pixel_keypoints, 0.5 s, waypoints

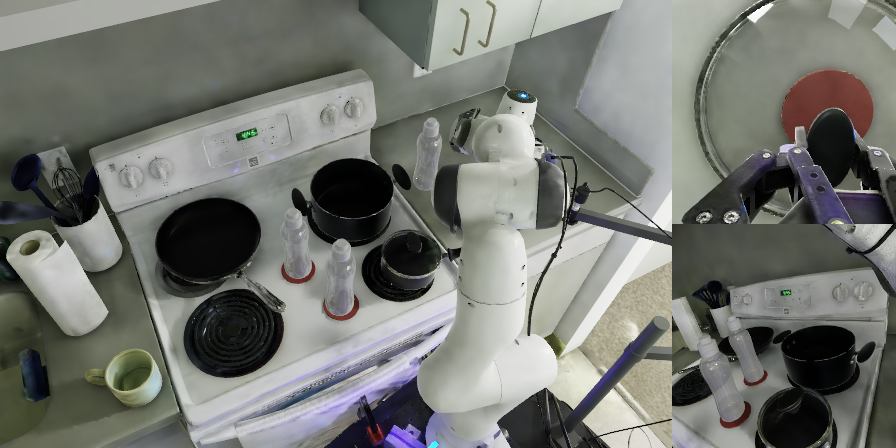R 424 -71 1505, 0 65 76, -43 69 -59, 36. Camera 1147, 0 -65 -76

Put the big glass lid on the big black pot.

R663396473655442468653449481
